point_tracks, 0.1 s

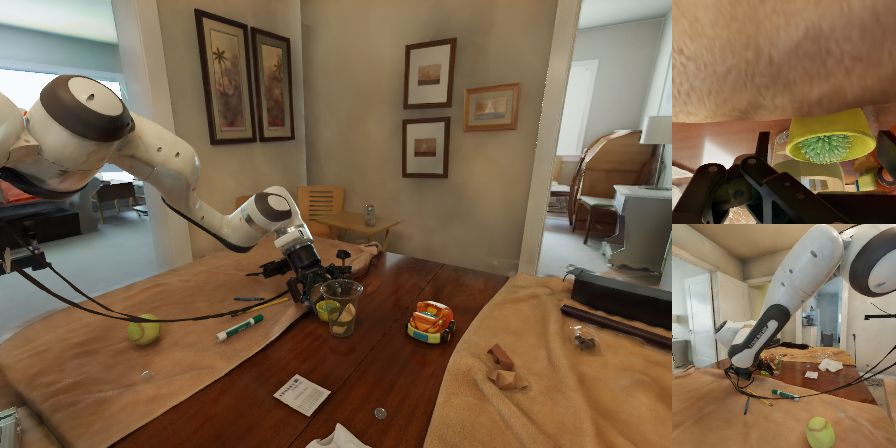R -20 208 805, 45 85 -29, 75 -18 64, 78. Camera 445, -1 -96 -27
0: (307.3, 265.6, 0.840)
1: (312.2, 315.7, 0.774)
2: (342.6, 301.9, 0.836)

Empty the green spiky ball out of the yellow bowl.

0: (307.4, 265.6, 0.840)
1: (312.3, 315.7, 0.774)
2: (342.7, 301.9, 0.837)
